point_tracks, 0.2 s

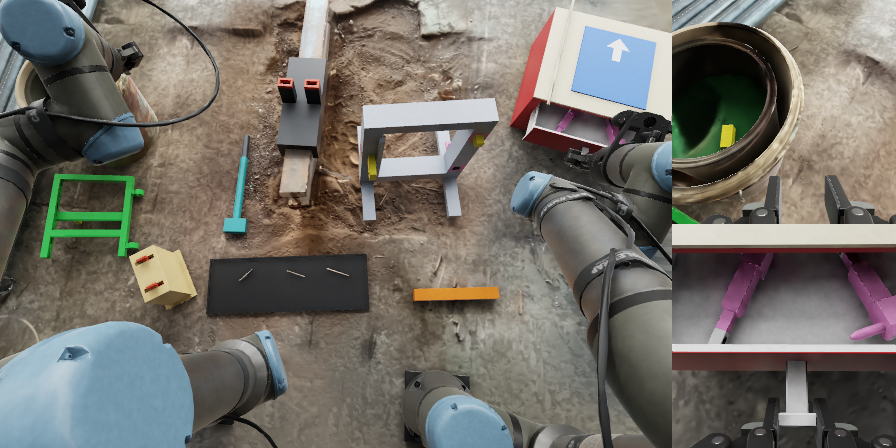R 551 -136 779, 21 -20 96, 94 32 -14, 25. L -427 -293 676, -30 -25 92, 84 -53 13, 32. Camera 831, -4 -27 -96
0: (611.5, 165.3, 0.665)
1: (571.6, 160.2, 0.783)
2: (592.6, 166.2, 0.776)
10: (95.8, 62.5, 0.566)
11: (128.3, 67.0, 0.680)
12: (103.7, 79.5, 0.673)

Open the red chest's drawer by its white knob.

0: (608.3, 183.6, 0.655)
1: (574.2, 177.3, 0.771)
2: (583.5, 180.0, 0.768)
10: (136.6, 64.4, 0.552)
11: (165.7, 69.8, 0.667)
12: (140.0, 81.6, 0.661)
